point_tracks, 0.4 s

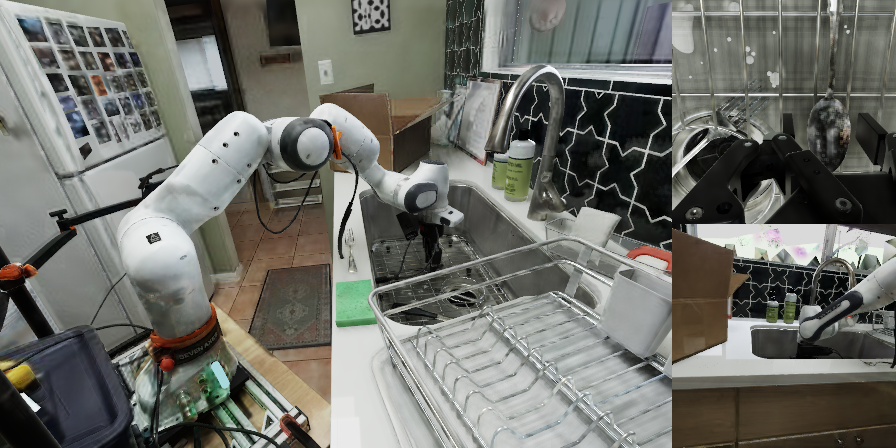R 310 133 1080, 9 90 43, 0 -43 90, 51. Camera 683, -11 -89 -44
0: (431.8, 231.9, 1.029)
1: (433.6, 270.6, 1.048)
2: (427.9, 258.9, 1.112)

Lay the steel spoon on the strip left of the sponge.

0: (433.9, 234.0, 1.037)
1: (436.3, 272.1, 1.057)
2: (430.3, 260.1, 1.121)
